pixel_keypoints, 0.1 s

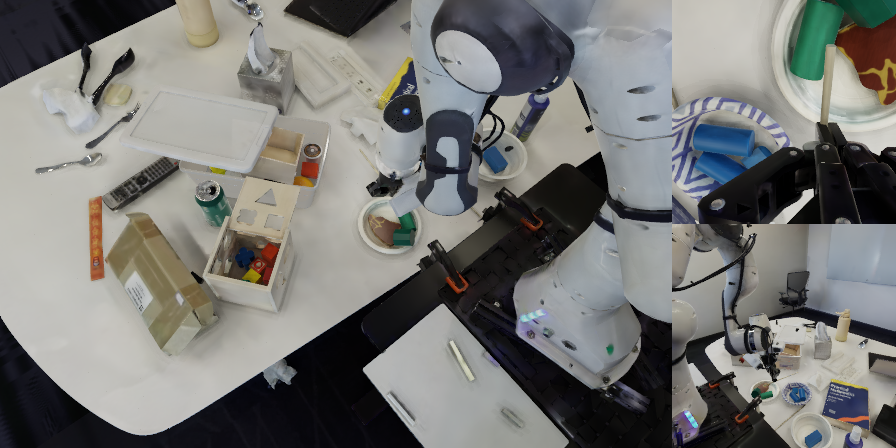R 129 -75 1050, 6 31 95, -87 48 -10, 4. Camera 978, 1 -46 -89

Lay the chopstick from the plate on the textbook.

R565413466564445470557450470
